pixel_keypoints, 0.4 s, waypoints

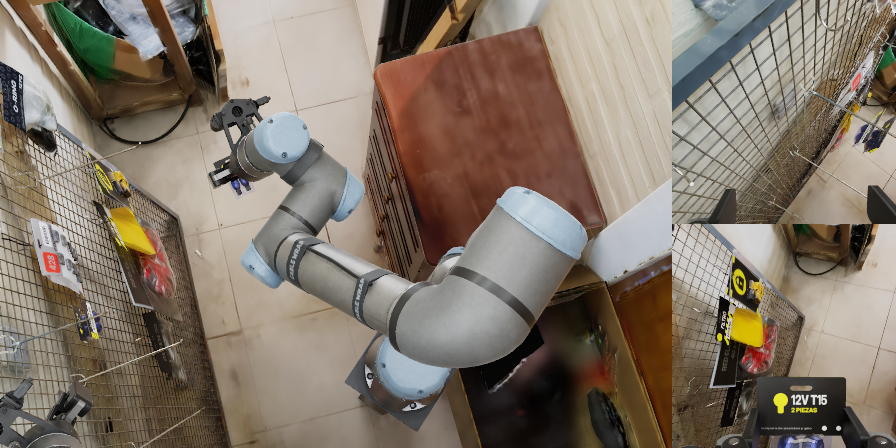R -184 -95 1528, -35 11 93, 82 -44 36, 58. L -392 267 1120, -39 -7 92, 58 -80 18, 87. Camera 1764, 0 -24 -97

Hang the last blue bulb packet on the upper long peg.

R358475412326528412344472414
